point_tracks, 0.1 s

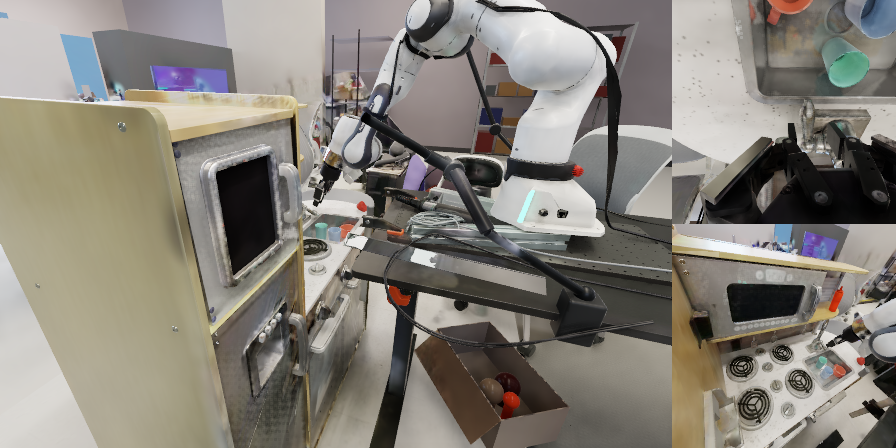R -69 -84 1197, -36 80 47, -31 37 -87, 38. Camera 469, 0 -92 -40
0: (329.2, 174.8, 1.140)
1: (320.9, 199.8, 1.222)
2: (315.3, 204.5, 1.171)

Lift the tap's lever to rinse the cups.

0: (326.9, 180.8, 1.149)
1: (318.4, 205.1, 1.232)
2: (313.1, 210.1, 1.181)
